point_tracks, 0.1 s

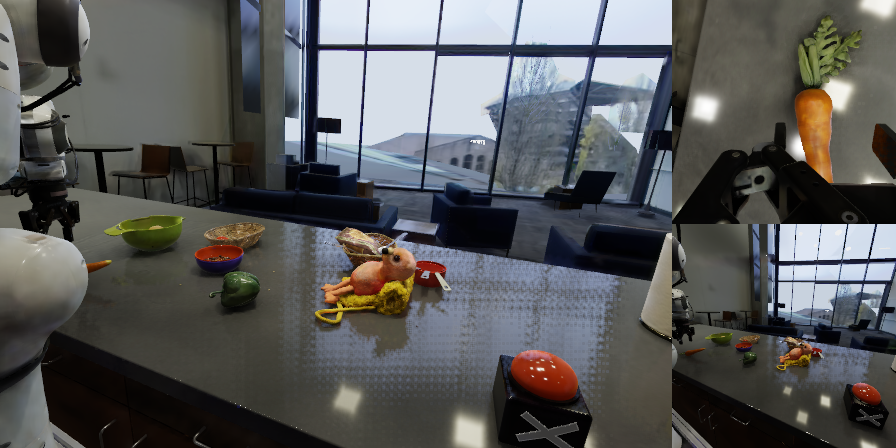R -701 49 870, -4 97 26, 9 -25 96, 66. Camera 413, 4 -96 -26
0: (48.9, 196.3, 0.839)
1: (41.6, 248.9, 0.828)
2: (71.5, 238.3, 0.911)

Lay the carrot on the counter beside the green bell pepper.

0: (51.5, 207.6, 0.843)
1: (44.7, 260.1, 0.834)
2: (73.9, 248.3, 0.917)
